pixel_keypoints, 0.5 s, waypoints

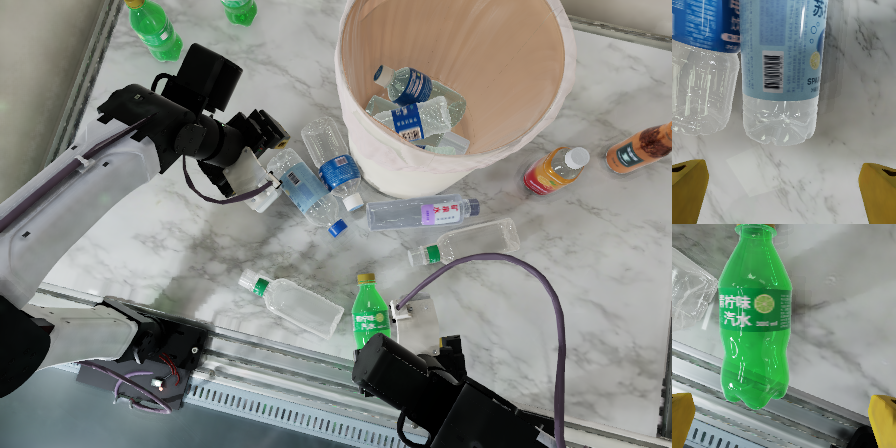R 94 185 623, -11 -4 99, 99 -11 11, 89. L -118 -101 685, 38 7 92, -71 67 23, 74. Camera 759, 0 -16 -99

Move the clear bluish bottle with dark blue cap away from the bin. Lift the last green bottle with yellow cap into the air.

R588747502521703491588687506 L380381498413439495450382492
